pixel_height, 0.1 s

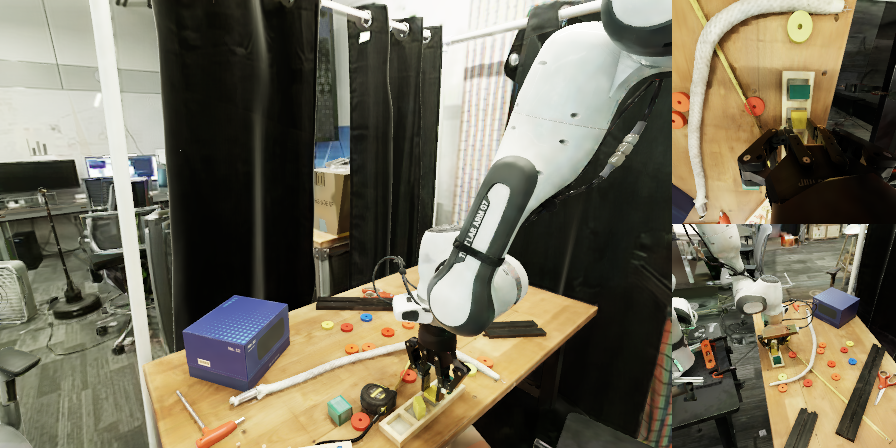R 183 504 572, -1 100 1, 64 2 -77, 27. Camera 541, -1 25 97, 100 3 0

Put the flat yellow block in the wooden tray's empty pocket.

R432394026499501498474
